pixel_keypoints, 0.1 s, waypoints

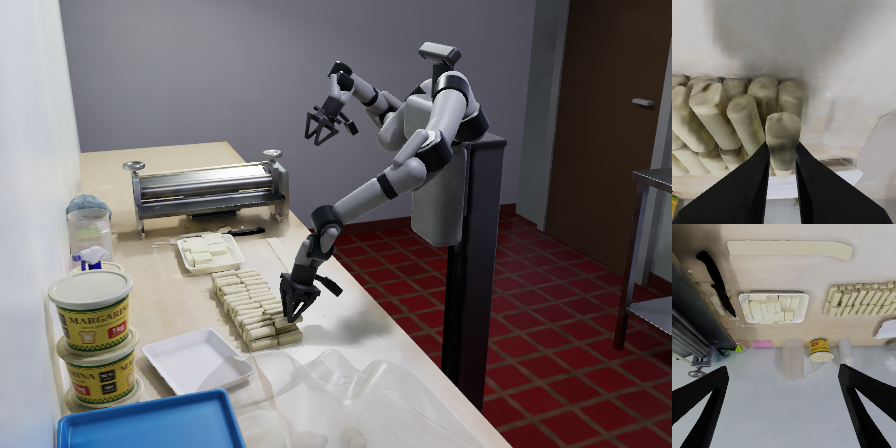R -69 -257 2091, -53 84 11, 34 33 -88, 89. L -110 220 1652, -30 94 16, 46 30 -84, 20. Camera 837, 0 -94 -34

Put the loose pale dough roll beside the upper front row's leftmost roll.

R498322500472367498483378502 L468580503457653505451645501
